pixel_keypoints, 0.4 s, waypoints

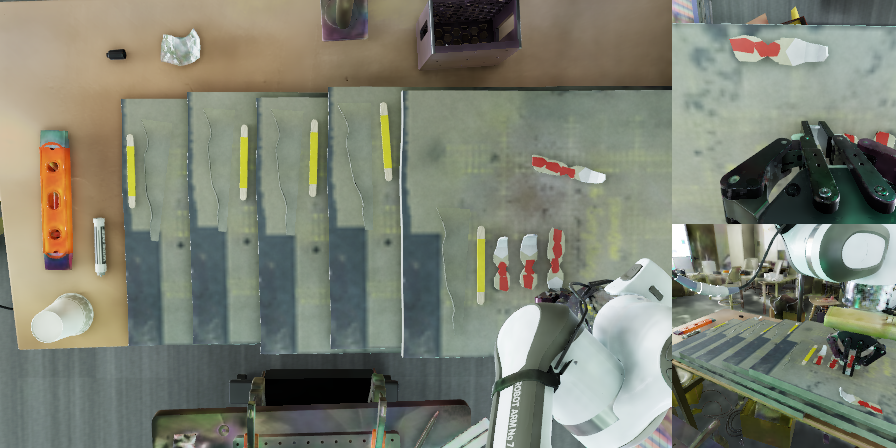R 347 112 934, -1 -7 100, -100 1 -1, 14. Camera 1046, 1 6 -100

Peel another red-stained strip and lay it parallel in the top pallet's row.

R762640469742613474712615473
